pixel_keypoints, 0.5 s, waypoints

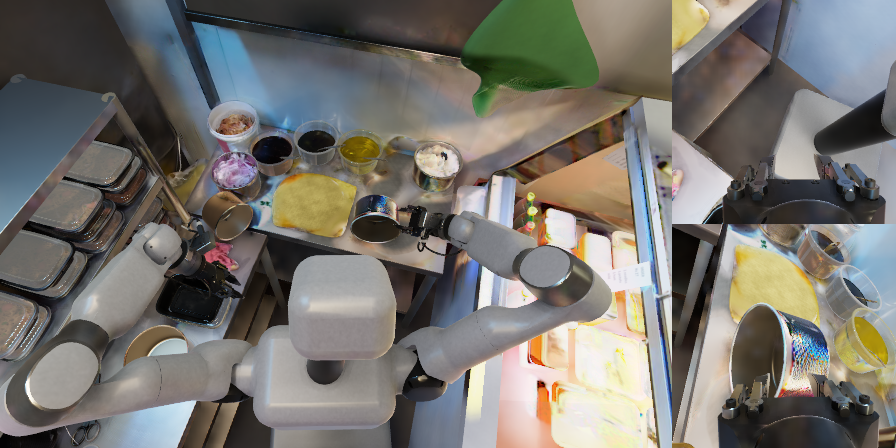R 198 -20 1247, -48 -12 87, 23 -97 -1, 43. L -271 186 1079, 43 47 77, 36 69 -62, 43. Camera 1243, 0 -50 -86

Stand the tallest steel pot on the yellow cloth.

R580518501554511504555481478 L323666451356698463352661463
